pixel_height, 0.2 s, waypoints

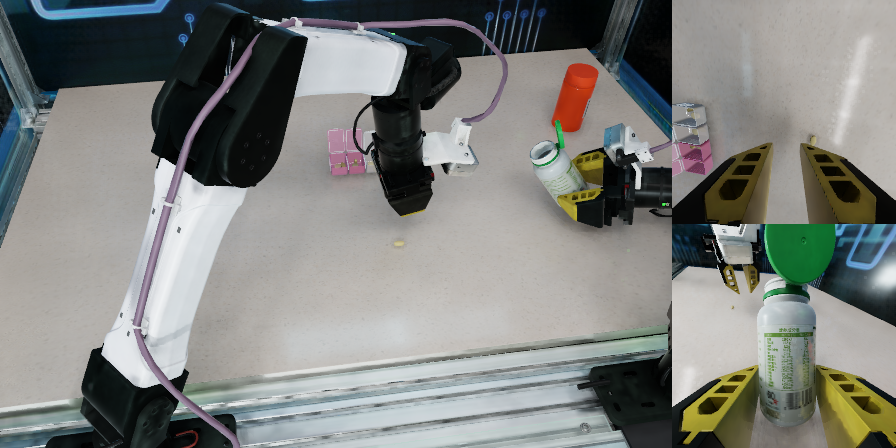R 337 568 655, -90 26 35, 31 -17 93, 49. L 94 564 623, 15 98 14, 21 11 -97, 27. Camera 620, 0 70 71, 100 1 0

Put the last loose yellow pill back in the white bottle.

R568187052500500500486 L403217057486523512501
